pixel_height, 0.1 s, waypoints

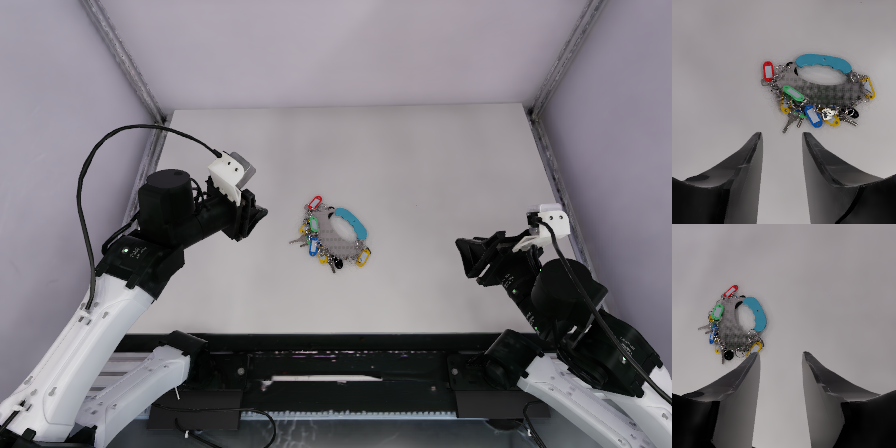R 221 587 292, -29 22 93, 93 29 22, 26. L -169 597 379, 58 41 70, 75 5 -65, 25. Camera 853, -3 87 49, 100 3 0

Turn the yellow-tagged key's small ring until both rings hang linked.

R473242266500500501499 L248211246498490502501
